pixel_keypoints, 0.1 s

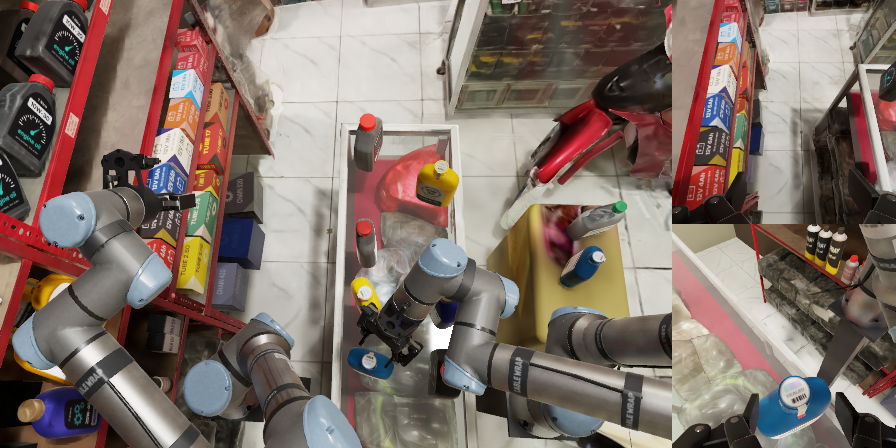R 85 282 967, -36 73 59, -74 -61 30, 69. L -345 -54 924, 11 -16 98, 99 -1 -11, 88. Camera 1246, -10 -34 -93

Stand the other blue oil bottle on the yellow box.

R560649512551716512523677510
